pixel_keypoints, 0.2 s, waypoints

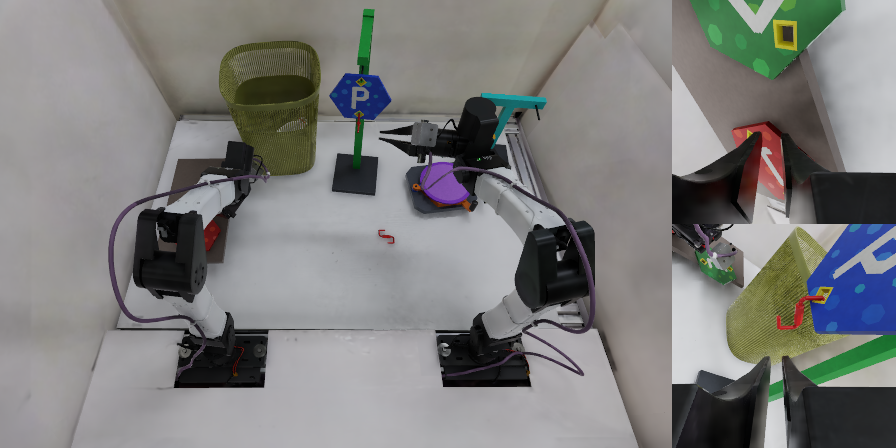R 107 -194 840, -98 -14 11, 10 -96 -26, 11. L -316 -42 1009, -42 5 91, 75 58 31, 14. Camera 943, 0 -50 -87

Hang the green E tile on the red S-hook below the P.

R603378501547378500549361502 L399468499389464492377450479
